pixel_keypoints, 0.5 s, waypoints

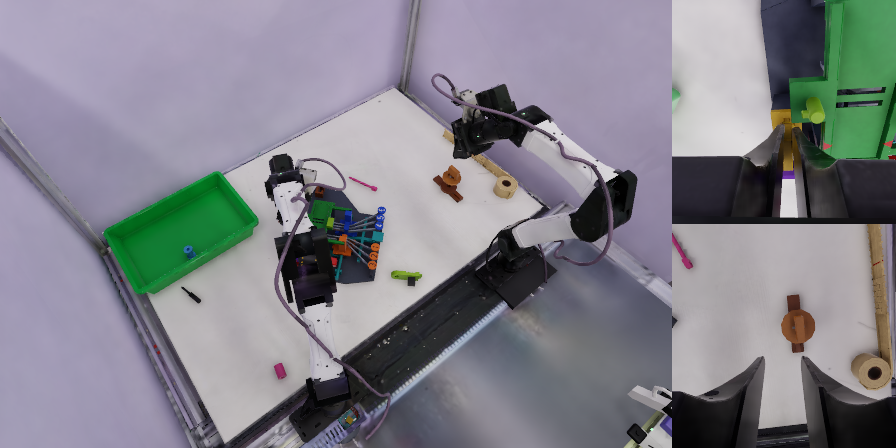R 341 -201 1149, -31 -6 95, 88 -41 26, 32. L -109 6 1152, 8 23 97, 97 21 -13, 9. Camera 1055, 0 -55 -83

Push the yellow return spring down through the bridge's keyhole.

R652383500617395501630386499 L453481486469501487455497488
